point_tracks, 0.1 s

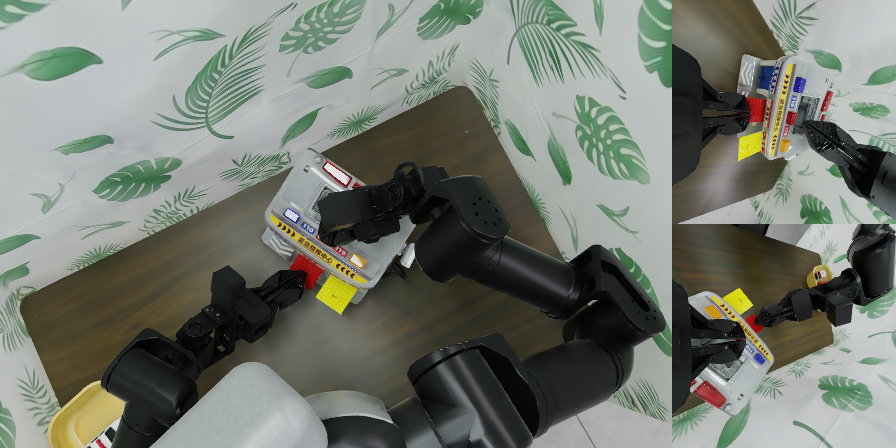R -20 17 1103, -55 26 79, -26 -96 13, 0. L -63 97 1187, 65 -41 64, 74 54 -41, 0. Camera 1283, 0 -13 -99
0: (365.5, 215.4, 1.008)
1: (325.5, 239.8, 1.102)
2: (322.4, 228.5, 1.105)
10: (253.7, 308.9, 1.111)
11: (305.7, 279.9, 1.183)
12: (297.9, 273.7, 1.191)

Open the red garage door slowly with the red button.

0: (365.9, 215.8, 1.009)
1: (326.0, 240.2, 1.103)
2: (322.9, 228.9, 1.105)
10: (251.9, 309.2, 1.098)
11: (304.7, 279.6, 1.170)
12: (296.8, 273.3, 1.178)
